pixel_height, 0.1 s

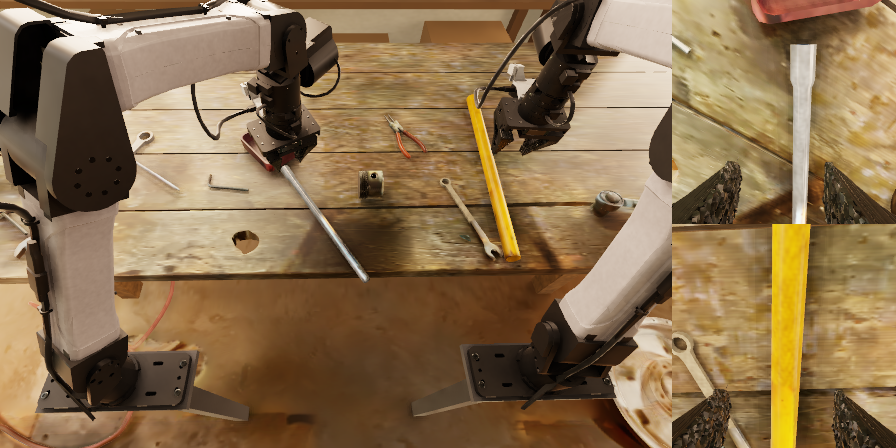R 330 462 460, -1 100 8, 100 2 -4, 53. L -83 465 427, -6 99 10, 86 0 51, 42. Camera 561, 1 85 53, 100 -1 0

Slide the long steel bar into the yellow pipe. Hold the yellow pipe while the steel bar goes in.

R506155085495500499499 L293164087497497499501
